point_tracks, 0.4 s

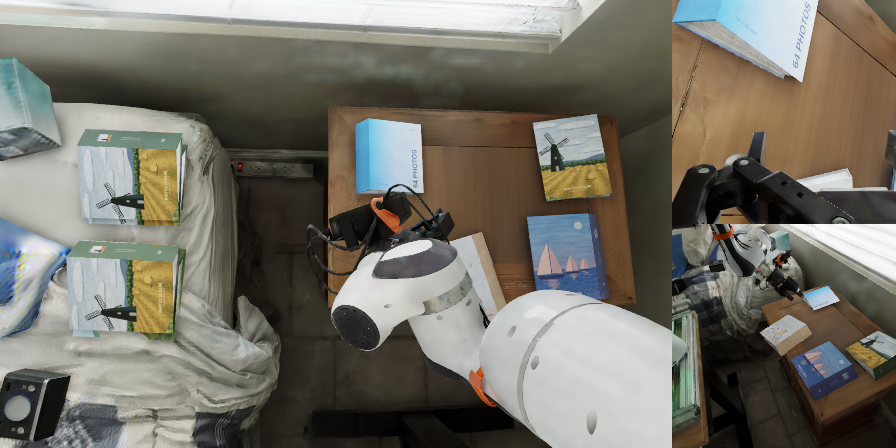R 154 -6 845, 38 -40 83, 80 -30 -52, 87. Camera 876, 8 -16 -98
0: (401.5, 249.1, 0.745)
1: (393.6, 229.0, 0.873)
2: (444.9, 211.5, 0.817)

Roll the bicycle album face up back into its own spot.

0: (427.3, 250.7, 0.708)
1: (416.0, 239.4, 0.839)
2: (469.7, 265.8, 0.796)
